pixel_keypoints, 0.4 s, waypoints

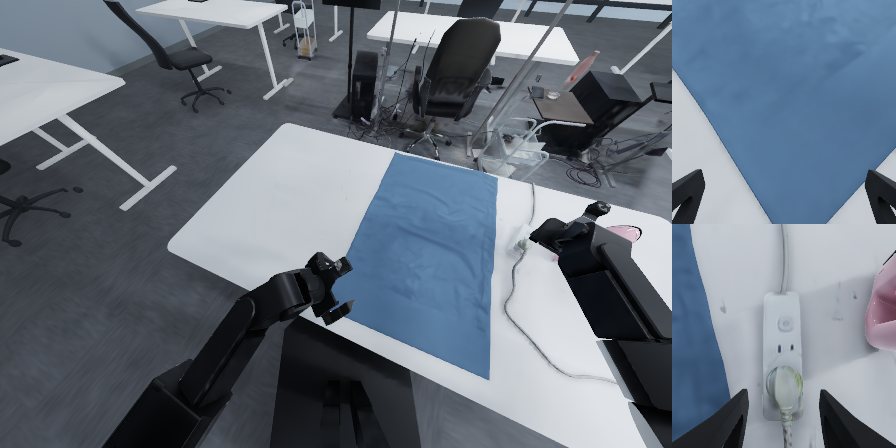R 594 41 537, 40 3 92, 73 59 -34, 45. L 12 148 472, 62 10 78, 45 77 -46, 100. Base. Camera 590, -1 -51 -86

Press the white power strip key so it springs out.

R737508517692500517720525510 L469600500517624496494555503 B500500500
